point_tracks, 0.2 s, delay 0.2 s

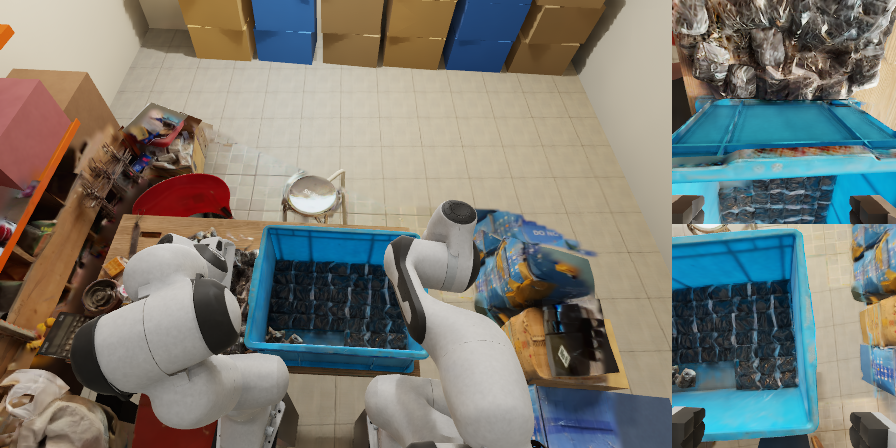R 229 125 994, -5 53 85, 99 16 -4, 78. L -301 169 1140, 39 41 83, 1 -90 44, 78. Camera 1382, 3 -53 -85
0: (436.7, 250.3, 0.893)
1: (405.4, 269.2, 0.997)
2: (443.1, 275.3, 0.992)
10: (208.0, 268.1, 1.041)
11: (236.8, 265.3, 1.162)
12: (232.7, 296.9, 1.119)

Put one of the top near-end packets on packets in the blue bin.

10: (189.3, 278.7, 1.132)
11: (217.5, 274.1, 1.253)
12: (214.7, 303.8, 1.210)
